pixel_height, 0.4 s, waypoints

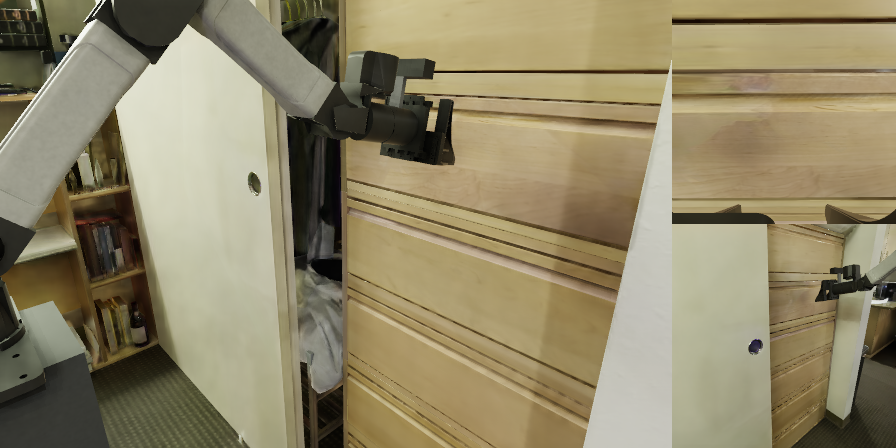R 163 161 759, 73 20 66, 67 0 -74, 74. Camera 274, -1 35 94, 100 2 0

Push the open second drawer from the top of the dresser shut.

done
